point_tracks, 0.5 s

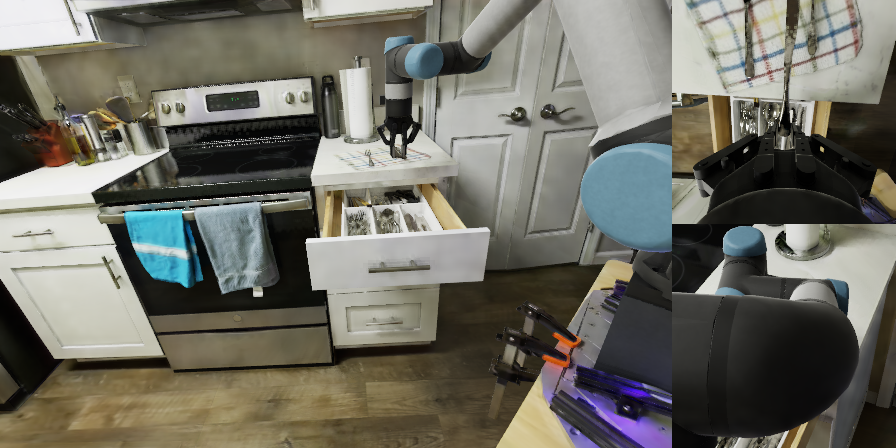R 189 -222 989, 8 87 48, 100 -9 -1, 21. Camera 333, -8 -89 -45
0: (398.6, 110.3, 0.931)
1: (391.5, 151.9, 0.989)
2: (404.9, 150.7, 0.989)

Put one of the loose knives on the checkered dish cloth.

0: (386.2, 114.3, 1.047)
1: (383.5, 151.1, 1.104)
2: (389.5, 150.6, 1.104)
